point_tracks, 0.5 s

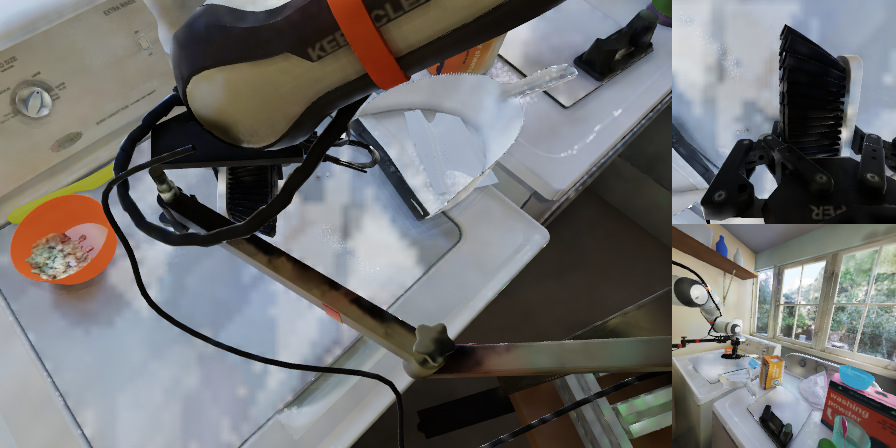R -114 -66 570, -1 48 88, -100 5 -4, 71. Camera 533, 0 -46 -89
0: (232.3, 109.4, 0.465)
1: (285.0, 172.6, 0.572)
2: (215.5, 175.4, 0.569)

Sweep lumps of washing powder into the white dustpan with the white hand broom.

0: (227.7, 125.3, 0.486)
1: (264.3, 184.7, 0.592)
2: (226.5, 184.3, 0.591)
